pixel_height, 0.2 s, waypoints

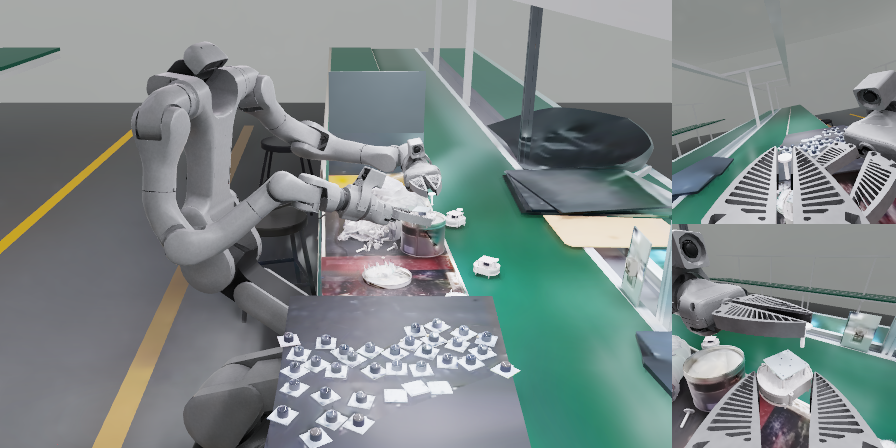R 216 649 1824, 84 35 42, 47 -6 -88, 71. L 247 578 1829, 6 1 -100, -98 19 -6, 17. Camera 818, 0 34 94, 100 0 0

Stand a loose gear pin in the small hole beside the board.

R418218170500500500478 L431199220503500501493
